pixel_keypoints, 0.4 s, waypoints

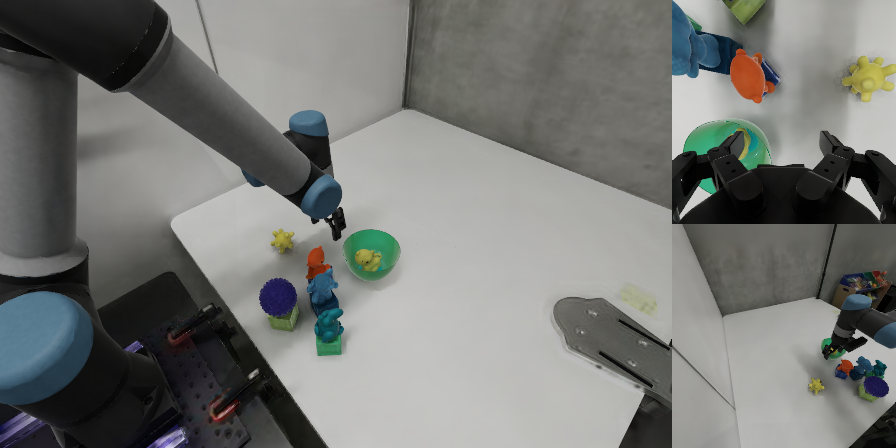R -26 12 859, 10 76 65, -62 -46 63, 85. Camera 728, -5 -73 -68

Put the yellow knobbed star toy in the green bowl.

R423437565456495571421490543
